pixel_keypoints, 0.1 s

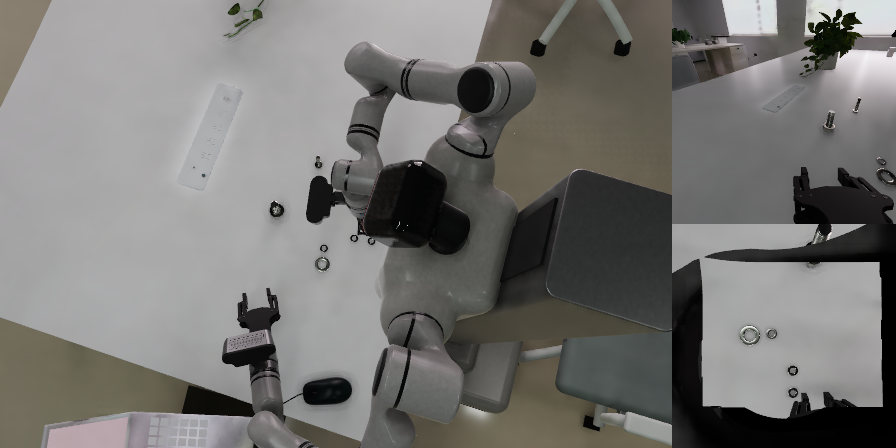R 73 -3 1262, 13 25 96, 14 -96 23, 26. L -176 165 1188, -18 -67 72, 98 -21 5, 47. Camera 1288, 0 -24 -97

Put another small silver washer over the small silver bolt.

R535503520537534518540510517 L426676500437605500405615500
